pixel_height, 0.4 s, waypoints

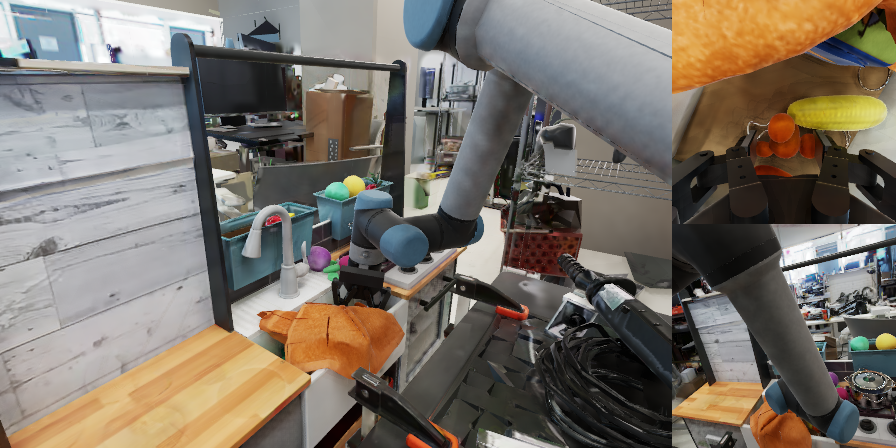R 49 504 760, -10 99 4, -98 -11 17, 48. Camera 550, 0 34 94, 100 0 0

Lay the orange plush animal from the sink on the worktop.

R359304080500500500461
